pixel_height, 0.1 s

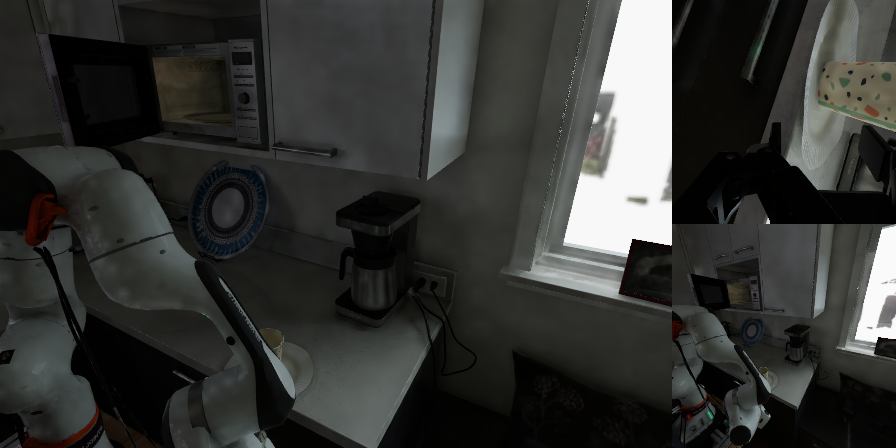R -160 660 607, -4 49 87, -4 -87 48, 59. Camera 712, 0 37 93, 100 0 0

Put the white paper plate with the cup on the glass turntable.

R261416016511498502501
